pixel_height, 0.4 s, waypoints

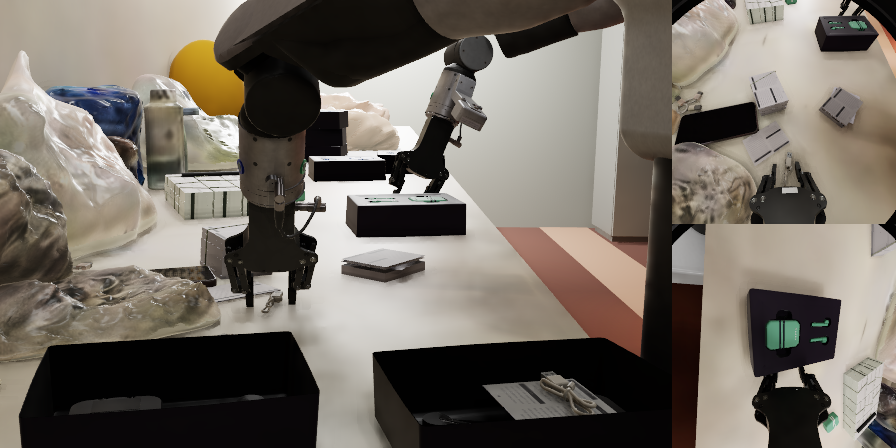R 118 191 1296, -39 90 -20, -90 -42 -11, 37. L -66 213 796, -6 85 53, 99 0 11, 35. Camera 228, 0 18 98, 100 0 0

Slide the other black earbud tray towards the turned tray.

R424208035476513497501 L272296011500501500499
